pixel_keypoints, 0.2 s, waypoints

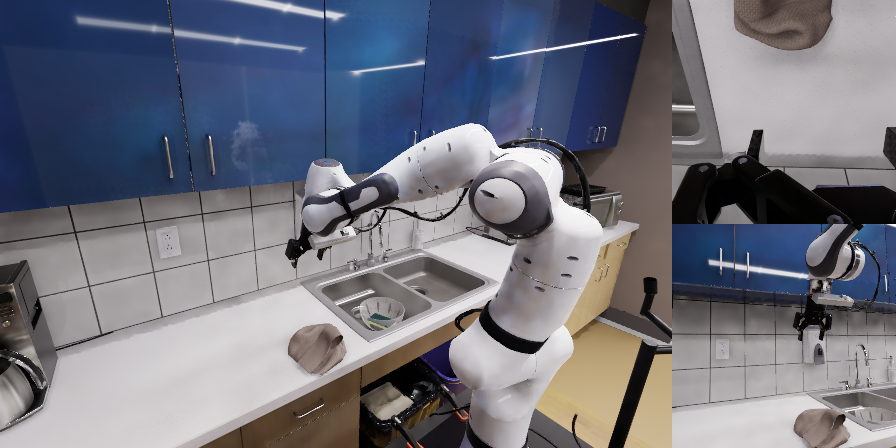R -91 120 1005, -20 80 57, -81 20 -56, 87. Camera 758, 0 -95 -30

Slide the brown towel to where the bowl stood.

R484547537493587520467601526
